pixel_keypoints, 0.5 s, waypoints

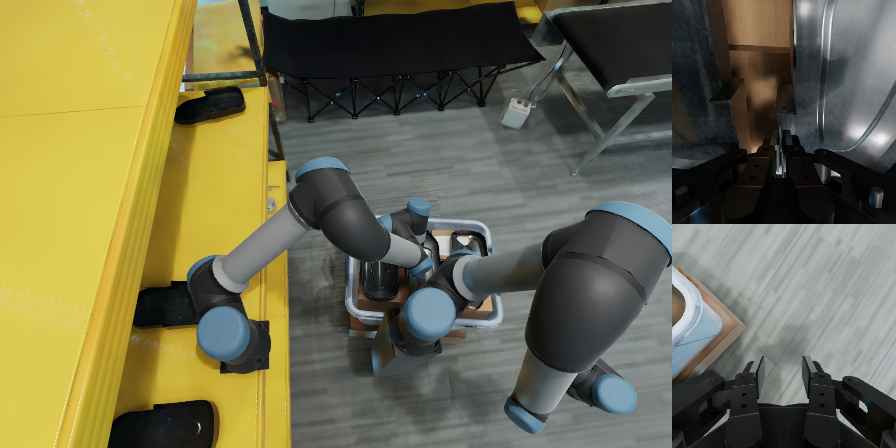R 642 444 962, 22 31 93, 65 66 -38, 34. L 275 177 1270, 0 82 57, 100 3 -4, 3. Camera 1044, -2 -48 -88

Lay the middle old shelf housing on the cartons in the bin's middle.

R741738500713717502732744498 L576532502579570502565569503
